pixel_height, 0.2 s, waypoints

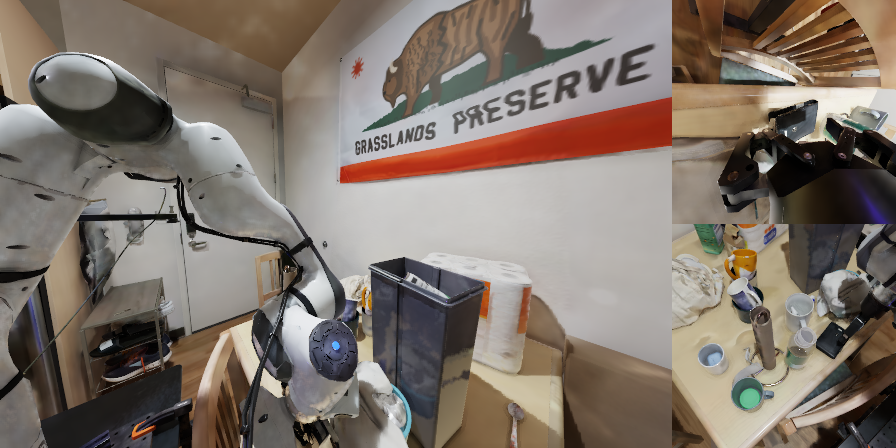R -91 483 375, -27 86 44, -65 -50 58, 87. Camera 530, 0 12 99, 100 0 0

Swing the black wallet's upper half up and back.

R301413037503499499501
